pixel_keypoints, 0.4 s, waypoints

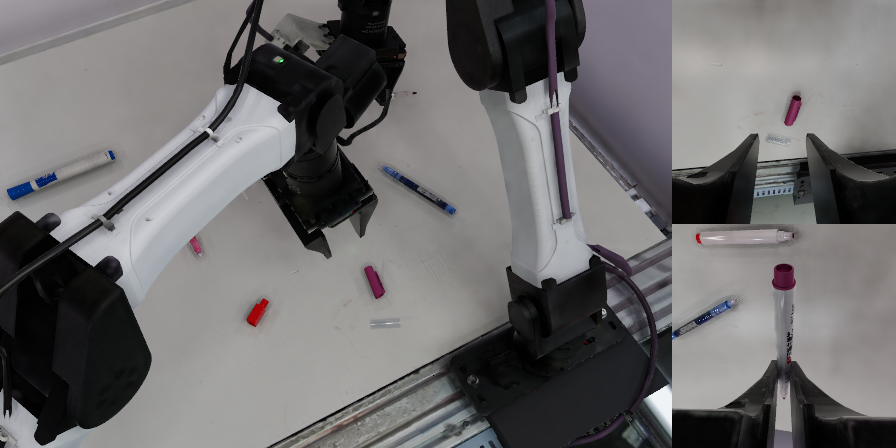R 56 -175 846, -11 71 70, -32 -69 65, 9. L 3 11 723, 7 37 93, 84 -53 14, 38. Camera 718, 0 -50 -86

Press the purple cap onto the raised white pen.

R557179500545311504539299497 L527492537549539529504568530
